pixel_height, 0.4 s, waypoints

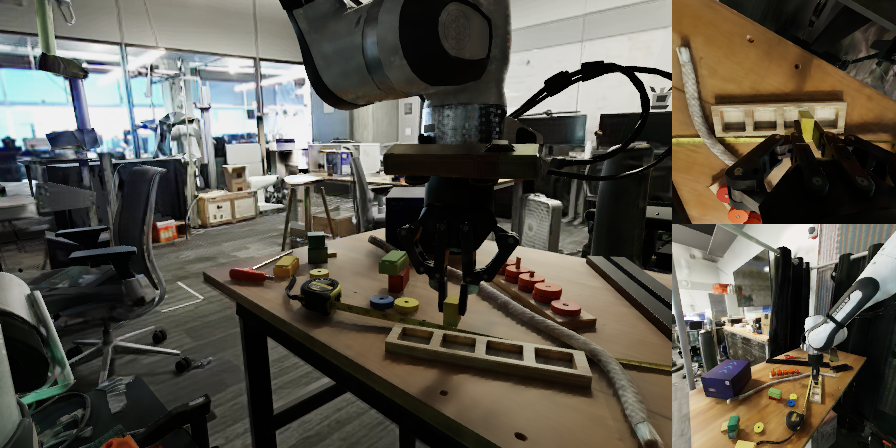R 130 193 445, -4 99 -9, -91 0 42, 14. Camera 257, -1 21 98, 100 3 0

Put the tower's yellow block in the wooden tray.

R459309056500496500486
